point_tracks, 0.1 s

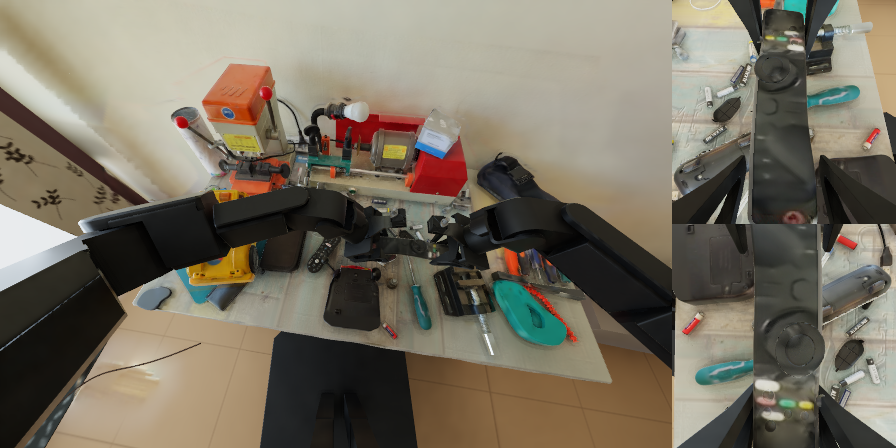R 220 66 476, -43 40 81, 13 -86 50, 40. L 106 52 482, 69 42 58, -12 87 -49, 56. Base. Camera 594, 1 -49 -87
0: (489.0, 233.9, 0.380)
1: (436.0, 266.4, 0.461)
2: (433.2, 241.5, 0.491)
10: (348.1, 224.6, 0.412)
11: (382.9, 263.2, 0.463)
12: (383.3, 232.1, 0.500)
base: (0.000, 0.000, 0.000)

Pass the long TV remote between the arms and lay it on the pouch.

0: (488.9, 233.8, 0.380)
1: (435.8, 264.2, 0.464)
2: (433.4, 243.6, 0.489)
10: (348.1, 224.6, 0.412)
11: (383.0, 258.9, 0.468)
12: (383.3, 235.8, 0.496)
base: (0.000, 0.000, -0.001)
